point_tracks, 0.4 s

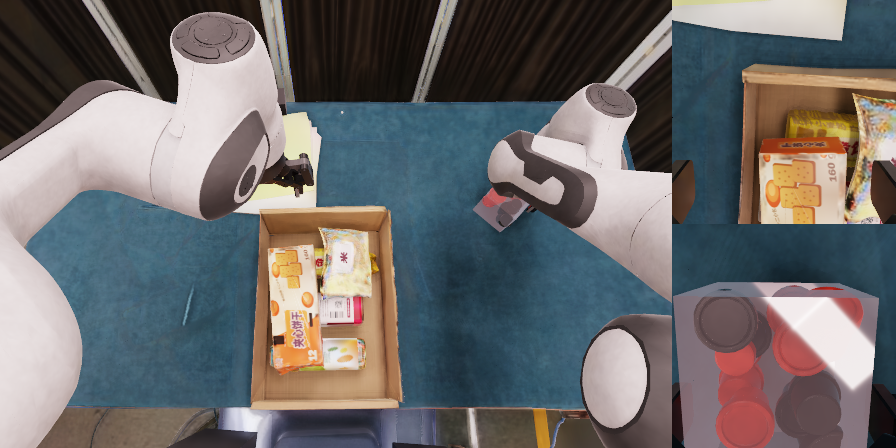R 379 -64 881, -1 33 94, 72 66 -23, 85. L -108 -50 657, -2 34 94, 100 -8 4, 85. Camera 876, 1 -33 -94
0: (539.6, 168.1, 0.767)
1: (493.2, 178.5, 0.892)
2: (533.1, 209.9, 0.869)
10: (255.7, 156.1, 0.543)
11: (301.1, 190.5, 0.659)
12: (235.4, 195.5, 0.654)

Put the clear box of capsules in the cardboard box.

0: (540.0, 167.6, 0.767)
1: (498.3, 181.6, 0.889)
2: (528.8, 205.6, 0.871)
10: (255.6, 156.1, 0.543)
11: (301.0, 190.5, 0.659)
12: (235.4, 195.5, 0.654)
